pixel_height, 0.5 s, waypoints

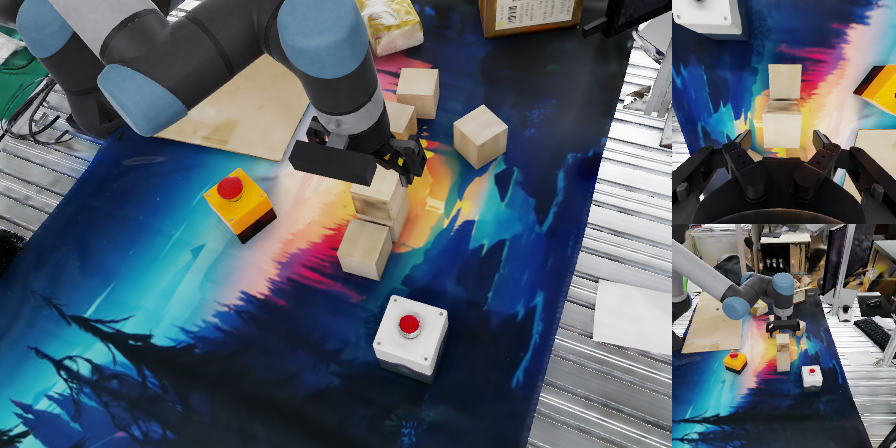R -64 635 466, 5 99 14, -93 -1 37, 85. Camera 770, -15 84 52, 98 18 0

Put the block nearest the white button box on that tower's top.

R359237080499500500501
